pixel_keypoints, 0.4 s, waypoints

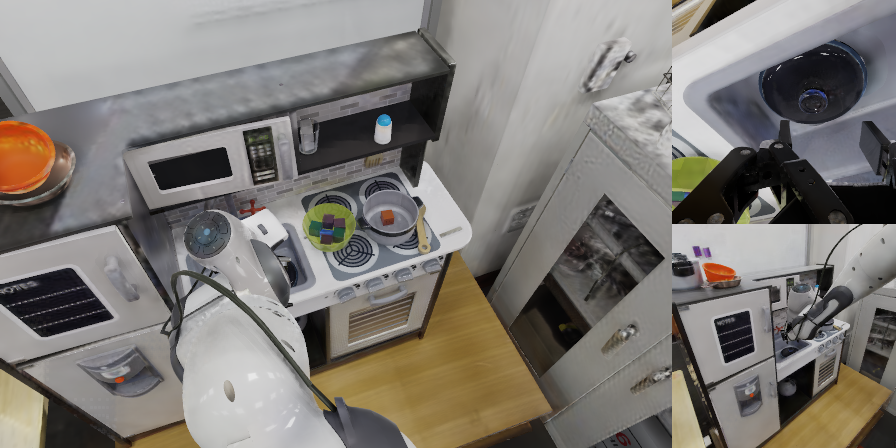R -155 90 976, 6 22 97, -99 -9 8, 54. Camera 867, -1 -61 -79

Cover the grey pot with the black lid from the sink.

R423561592452574581418569581
